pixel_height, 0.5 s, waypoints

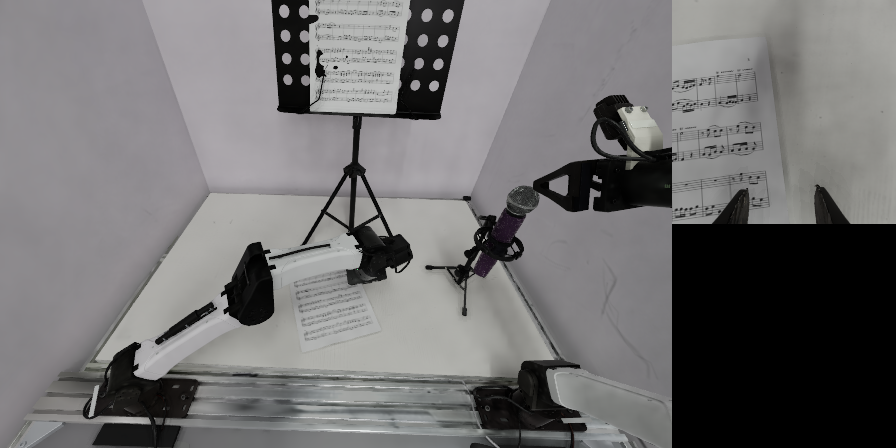R 367 223 365, -21 51 84, -97 0 -24, 84. L 80 617 497, -5 83 55, 99 -4 16, 42. Camera 665, 1 65 76, 100 -1 0

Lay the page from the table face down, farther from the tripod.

R565182442500500500501 L359278025502497505501
